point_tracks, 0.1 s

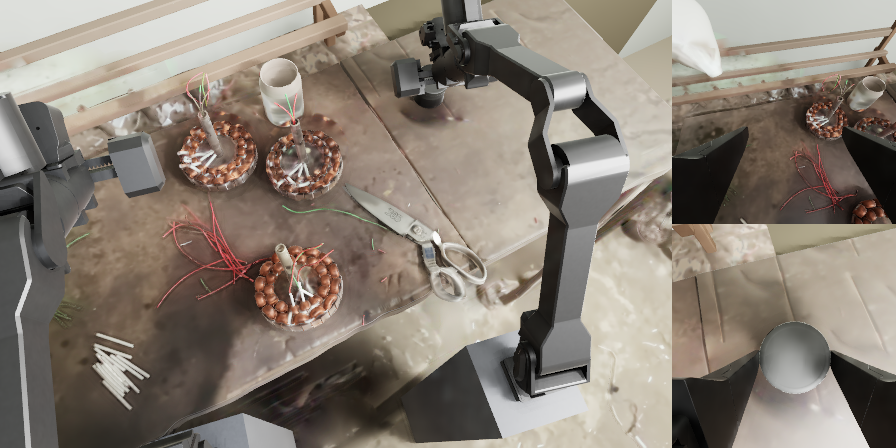R 183 -273 906, -11 -12 99, 98 -18 9, 61. L -295 -72 561, -22 -41 89, 96 -25 13, 86. Camera 763, 0 -42 -91
0: (455.6, 66.7, 0.788)
1: (412.4, 82.9, 0.903)
2: (453.6, 76.1, 0.910)
10: (52.6, 198.9, 0.454)
11: (129.6, 151.7, 0.567)
12: (36.8, 172.6, 0.554)

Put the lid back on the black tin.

0: (454.0, 60.0, 0.791)
1: (413.8, 82.4, 0.907)
2: (451.2, 76.3, 0.913)
10: (52.7, 199.1, 0.454)
11: (129.5, 151.8, 0.567)
12: (36.6, 172.7, 0.554)
